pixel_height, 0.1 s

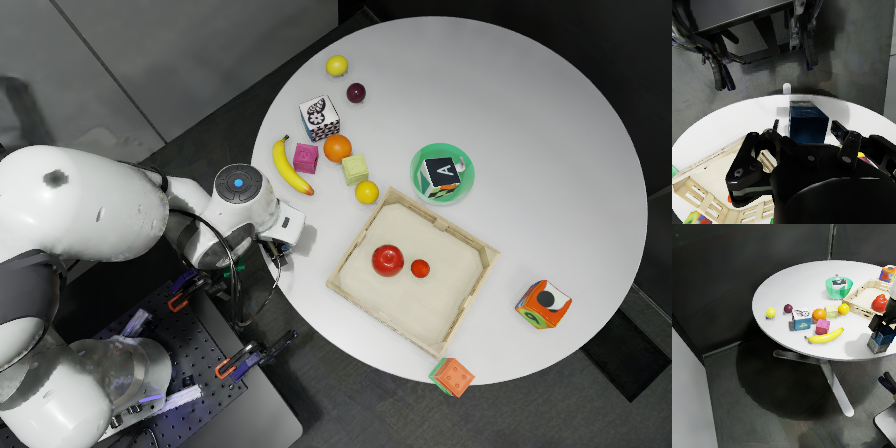R -153 977 264, 0 100 0, -43 0 90, 88. Camera 1063, -1 95 30, 100 1 0

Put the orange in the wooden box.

R270234121500508500499
